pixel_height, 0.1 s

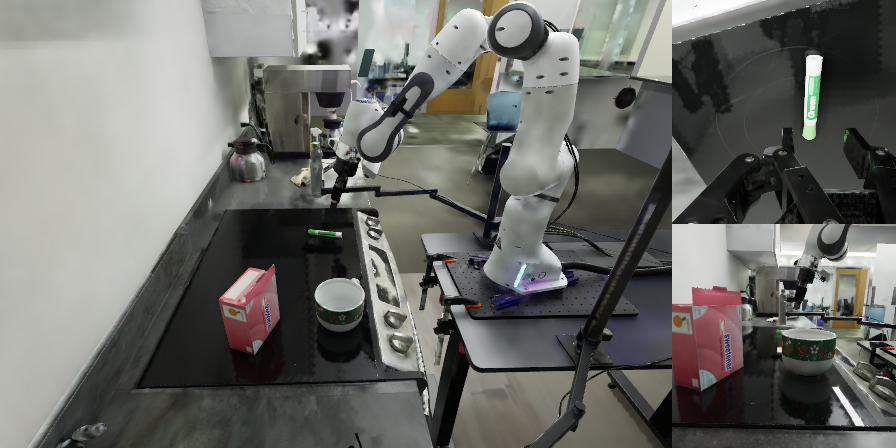R -2 539 1075, -24 97 5, -23 -1 -97, 41. Camera 670, 0 50 87, 100 0 0

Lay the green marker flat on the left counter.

R338209110500499499501
